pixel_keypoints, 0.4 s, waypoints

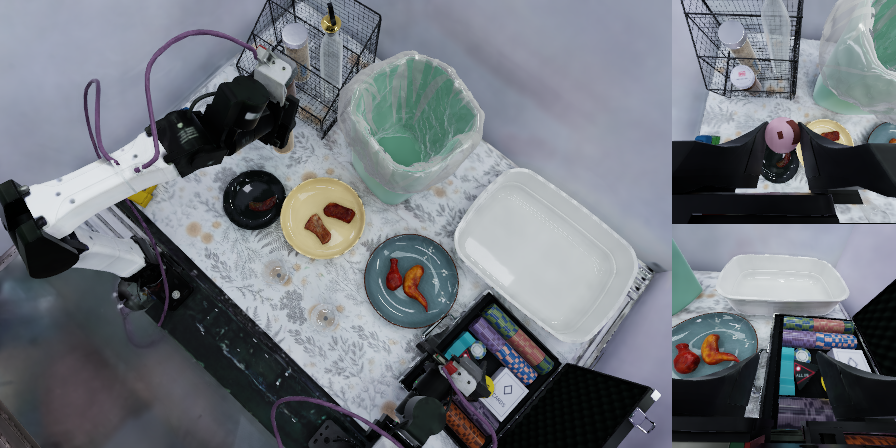R 262 253 838, 71 -63 32, 71 65 -27, 91. L -104 -211 798, 44 -53 72, 84 54 -12, 44. Camera 963, 0 -24 -97

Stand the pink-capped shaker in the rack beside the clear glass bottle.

R590750500606655500649714500 L419314498469291487451272487
